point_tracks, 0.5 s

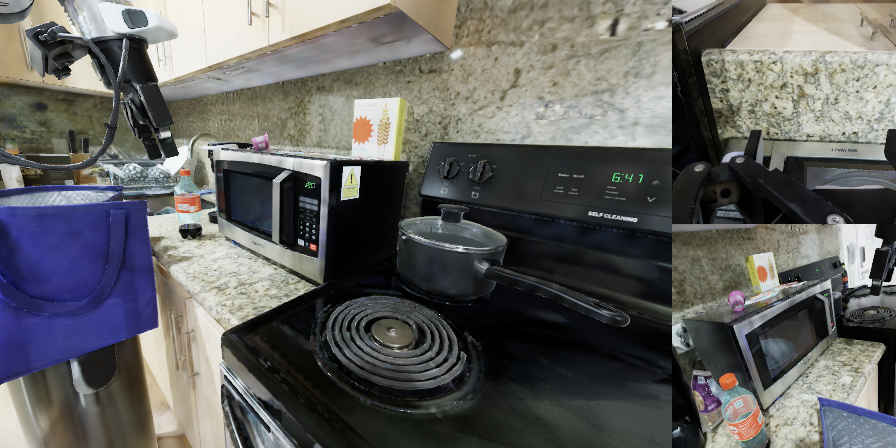R -297 -113 469, 19 91 37, -73 -12 67, 87. Camera 313, 6 -96 -27
0: (132.4, 82.7, 0.425)
1: (174.7, 157.5, 0.433)
2: (156.1, 160.1, 0.505)

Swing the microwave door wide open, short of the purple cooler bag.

0: (176.0, 105.8, 0.447)
1: (223.0, 174.8, 0.469)
2: (197.8, 172.7, 0.539)
